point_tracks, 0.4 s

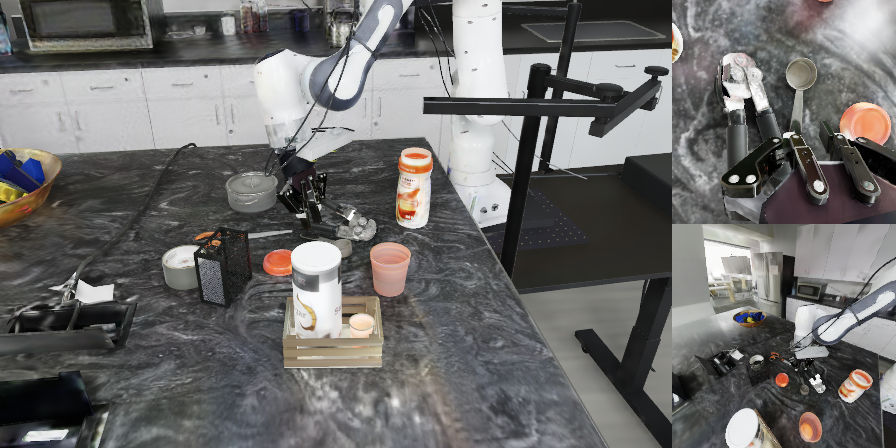R -51 -8 1239, 22 93 31, -61 38 -70, 29. Camera 685, -1 -86 -51
0: (298.0, 166.1, 1.202)
1: (319.0, 216.1, 1.256)
2: (304.3, 224.7, 1.222)

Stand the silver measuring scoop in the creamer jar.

0: (299.3, 162.4, 1.204)
1: (322.8, 212.5, 1.253)
2: (306.9, 221.0, 1.222)
